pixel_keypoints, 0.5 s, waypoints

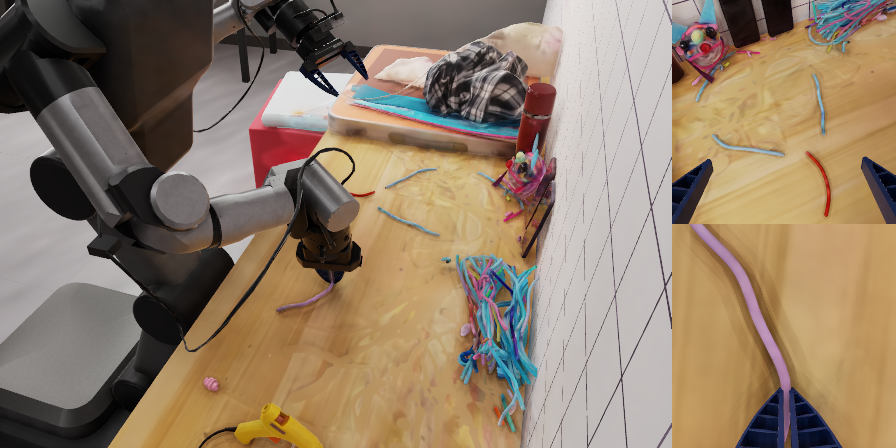R -8 113 1199, 6 55 83, 99 10 -14, 3. L 29 -322 1375, 64 77 -7, -65 49 -58, 102. Camera 831, -1 -80 -61

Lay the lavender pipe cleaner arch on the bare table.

R492535497481578499512584495
